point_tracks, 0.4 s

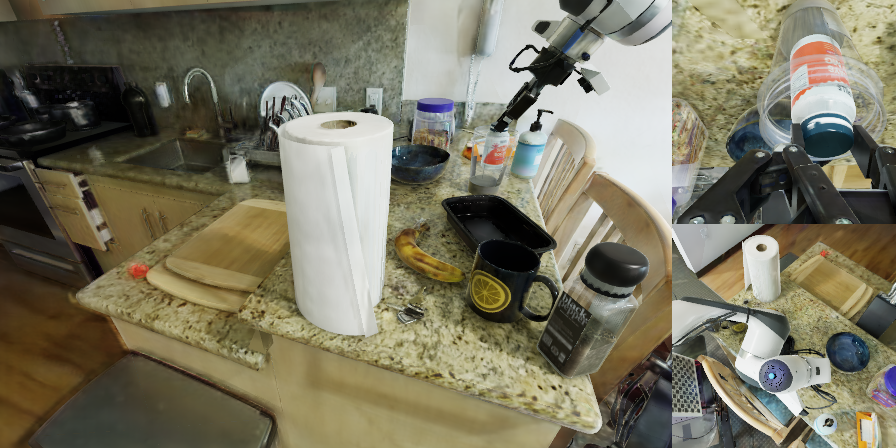R 389 -235 765, -40 65 65, -43 49 -76, 39. Camera 388, -3 -85 -52
0: (542.7, 75.8, 0.687)
1: (501.8, 120.8, 0.787)
2: (500.8, 127.4, 0.742)

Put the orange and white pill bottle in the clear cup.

0: (537.6, 82.6, 0.698)
1: (496.8, 126.5, 0.792)
2: (495.8, 131.2, 0.759)
